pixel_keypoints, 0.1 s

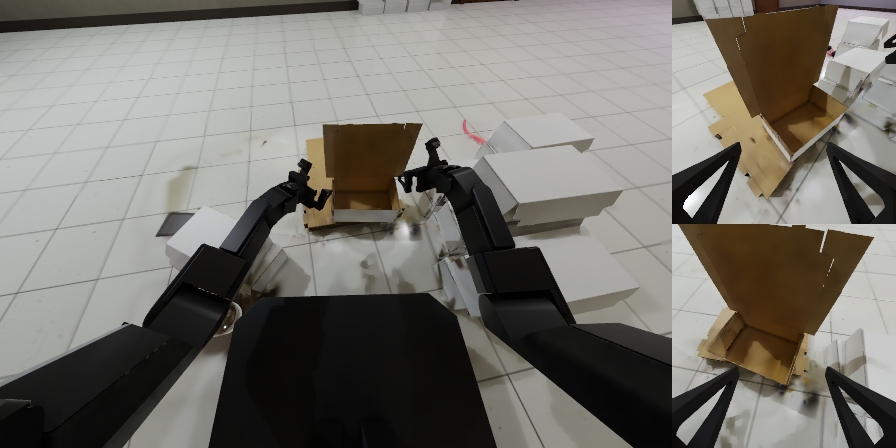R 258 -165 626, -27 -33 90, 94 -30 17, 99. L -61 -131 642, 55 -39 74, 79 53 -31, 99. Base. Camera 818, 0 -49 -87

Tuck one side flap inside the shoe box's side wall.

R605433500562433501591421499 L457458500495454502471432498 B510500498
